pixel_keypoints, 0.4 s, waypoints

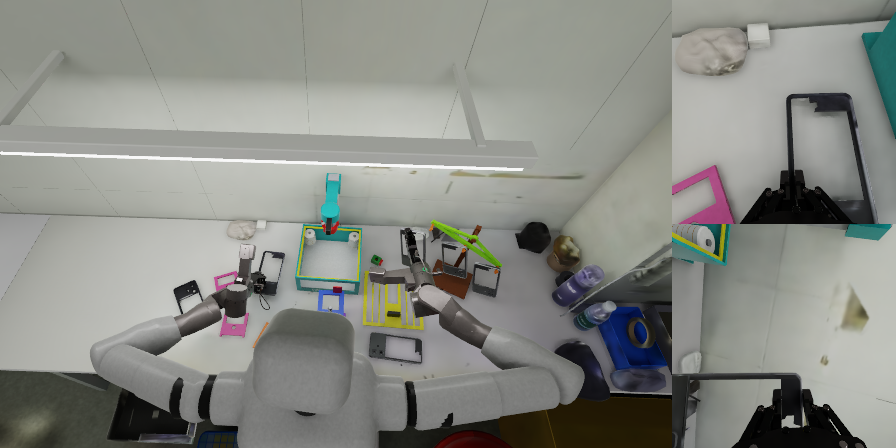R 227 33 1152, -5 -67 74, -16 -73 -67, 22. L -282 182 1322, 8 -16 98, 99 10 -6, 6. Camera 1235, 1 -57 -82

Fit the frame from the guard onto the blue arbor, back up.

R584561504576520493576514505 L412591500425574500421574500
